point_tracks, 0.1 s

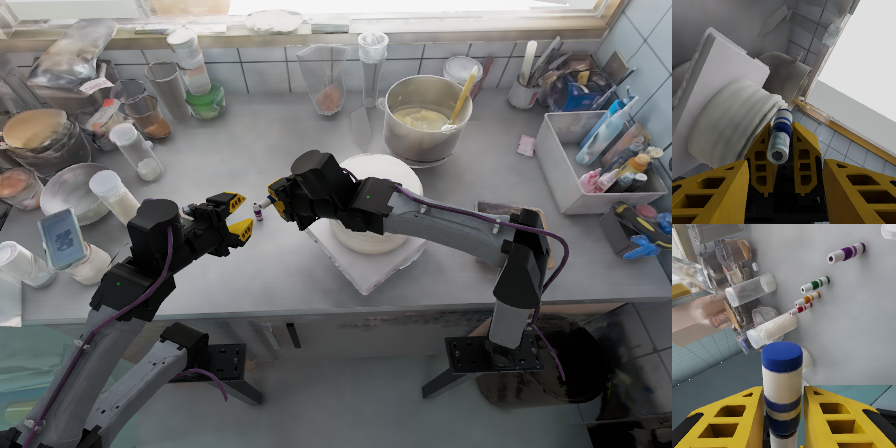R -121 -55 754, -72 -12 69, 29 84 45, 19. L -181 -25 714, 56 -48 68, -18 -87 -46, 40. Camera 882, 0 -52 -85
0: (316.9, 201.5, 0.672)
1: (273.5, 188.7, 0.746)
2: (280.3, 205.2, 0.763)
10: (192.1, 243.0, 0.633)
11: (238.3, 197.3, 0.700)
12: (247.5, 224.5, 0.728)

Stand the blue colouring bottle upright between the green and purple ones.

0: (312.8, 197.3, 0.668)
1: (268.4, 184.5, 0.737)
2: (272.1, 194.6, 0.749)
10: (192.7, 239.6, 0.629)
11: (239.0, 191.0, 0.688)
12: (249.5, 218.0, 0.719)
